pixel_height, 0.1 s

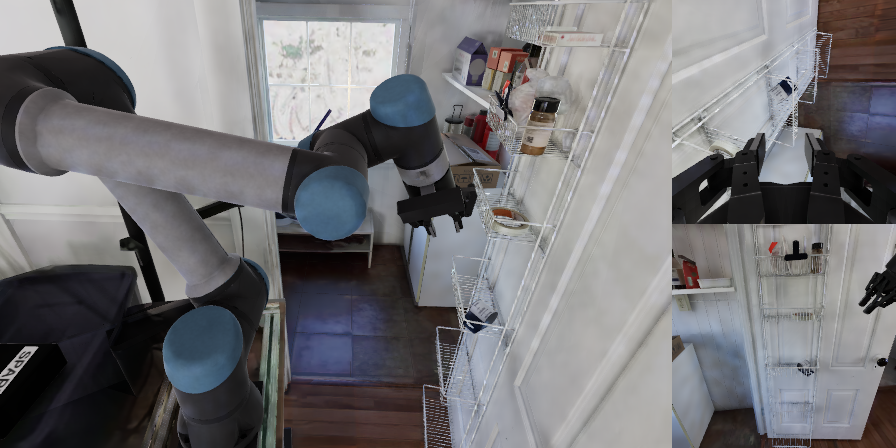R 208 343 553, 43 85 30, -90 39 19, 36. Camera 672, 1 53 85, 100 -2 0

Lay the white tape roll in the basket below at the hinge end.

R450210331522543492499
